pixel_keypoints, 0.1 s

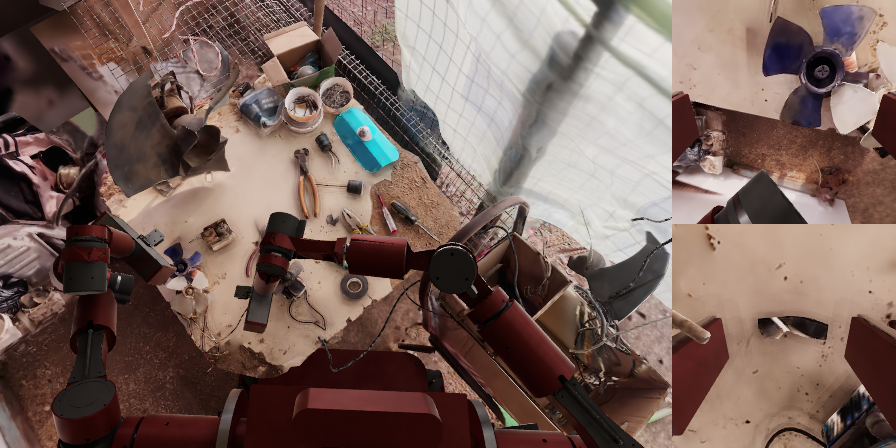R -184 186 1074, -25 40 88, 12 -89 44, 63. L -398 71 1010, -1 19 98, 74 66 -12, 92. Camera 1106, 2 -40 -92

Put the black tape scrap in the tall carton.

R426597499417641501424595498 L298538502339574501303524501
